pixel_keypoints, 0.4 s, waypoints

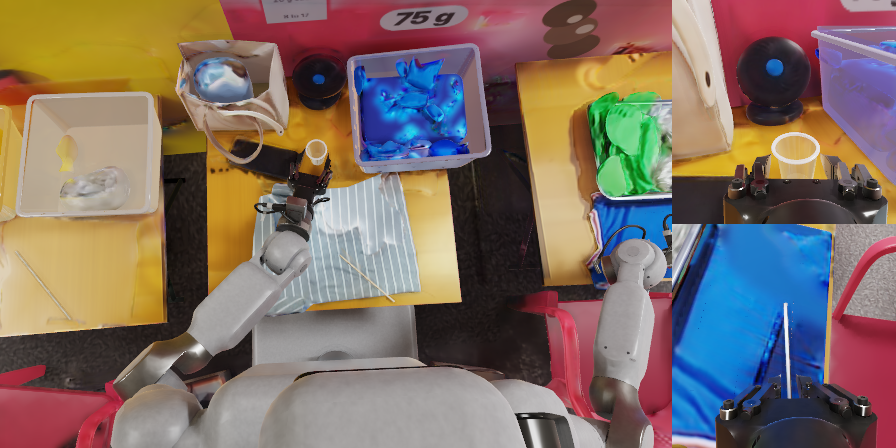R 731 94 1218, 50 6 87, 21 96 -18, 17. L -47 -172 1213, 20 -80 56, 98 21 -4, 55. Camera 1231, 0 -18 -98

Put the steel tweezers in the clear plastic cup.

R797559502795552501798564503 L469451500495399500467390500
